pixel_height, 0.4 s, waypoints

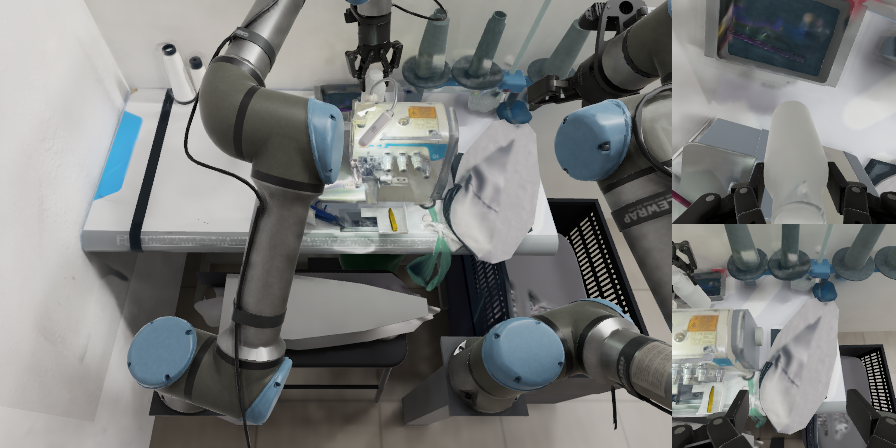R 399 515 539, 2 88 47, 100 -1 -2, 87. L 114 730 826, 9 97 -25, 94 0 33, 58. Camera 919, 2 87 50, 100 -2 0

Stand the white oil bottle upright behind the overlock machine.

L381102136500509500460
